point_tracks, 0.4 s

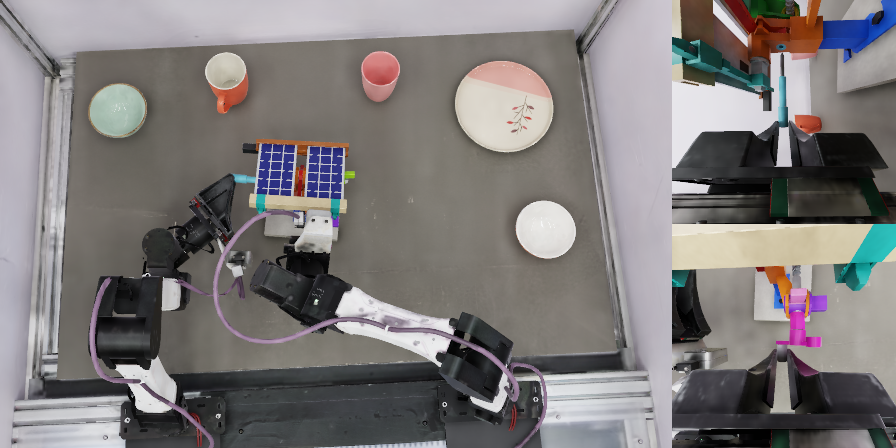R -58 62 1337, -4 -54 84, 99 7 9, 14. L -199 -77 1366, 77 -62 16, 0 25 97, 15. Camera 1441, 0 -26 -97
0: (305.0, 297.8, 1.237)
1: (295.8, 256.6, 1.336)
2: (314.2, 257.9, 1.339)
10: (180.6, 222.9, 1.347)
11: (232.4, 186.4, 1.383)
12: (229.9, 180.9, 1.350)

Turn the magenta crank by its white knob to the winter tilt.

0: (306.6, 297.8, 1.237)
1: (301.2, 257.0, 1.337)
2: (311.9, 257.7, 1.339)
10: (180.6, 223.0, 1.347)
11: (231.9, 185.4, 1.376)
12: (230.4, 182.2, 1.357)
